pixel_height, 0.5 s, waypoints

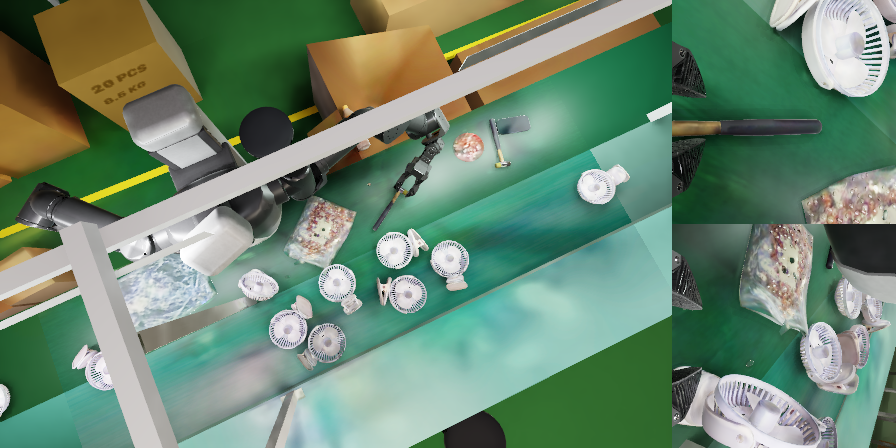R -411 1296 48, 85 50 -16, -18 0 -98, 46. L 280 1360 312, -34 78 -52, -83 1 55, 32. Camera 1441, 0 99 13, 100 0 0

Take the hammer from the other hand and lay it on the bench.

R231255145500500500499 L408192128501501500501
